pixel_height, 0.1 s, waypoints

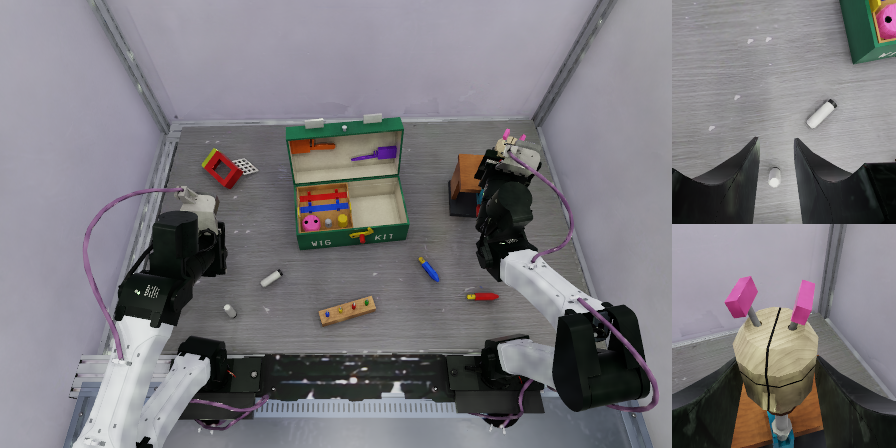R 341 681 553, 34 -13 93, 94 -1 -35, 51. L -261 742 367, 5 64 76, 100 1 -8, 24. Camera 955, -2 87 50, 100 2 0

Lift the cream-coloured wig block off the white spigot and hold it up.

R490159265495490495459 L217250214501500500499
